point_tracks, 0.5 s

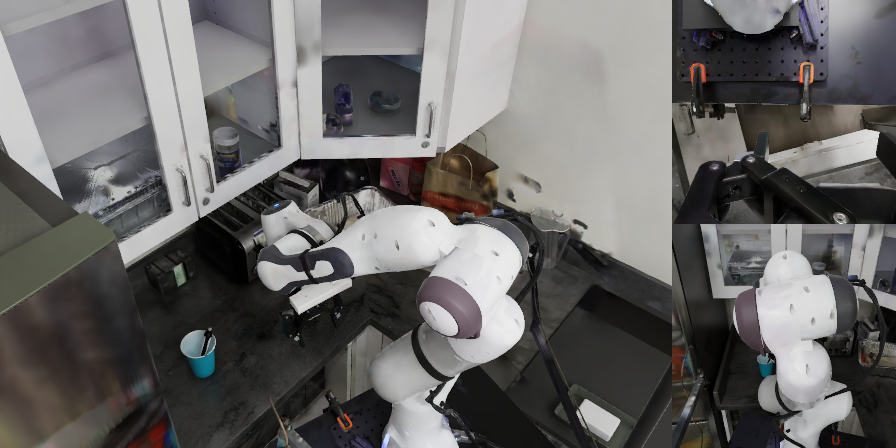R -36 261 1462, 26 86 43, -84 42 -34, 88. Camera 1519, 0 -75 -66
0: (305.7, 294.7, 1.410)
1: (339.9, 326.0, 1.480)
2: (300.1, 348.5, 1.444)

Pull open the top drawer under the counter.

0: (324.4, 293.3, 1.507)
1: (360.2, 308.7, 1.591)
2: (346.3, 342.7, 1.519)
